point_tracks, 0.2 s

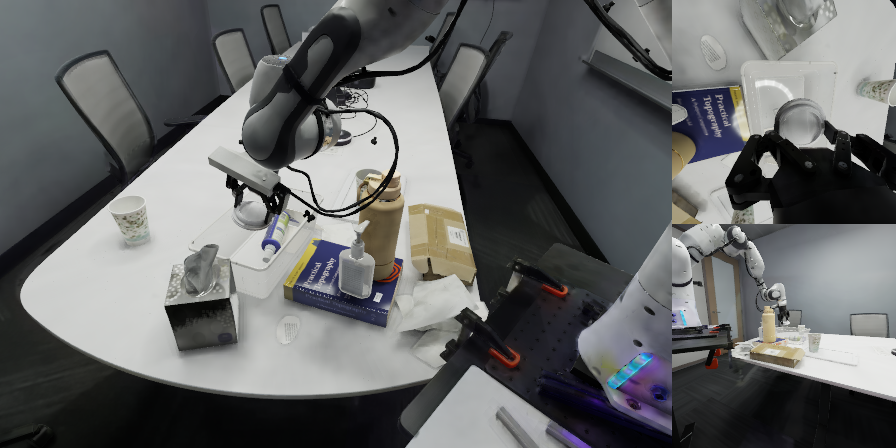R -187 -24 836, -28 73 62, -88 -46 15, 76. Camera 641, 3 -81 -58
0: (261.4, 169.4, 0.762)
1: (270.9, 223.2, 0.829)
2: (234.9, 203.7, 0.843)

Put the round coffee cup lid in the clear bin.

0: (243.9, 193.1, 0.770)
1: (247.6, 239.4, 0.843)
2: (226.8, 228.4, 0.849)
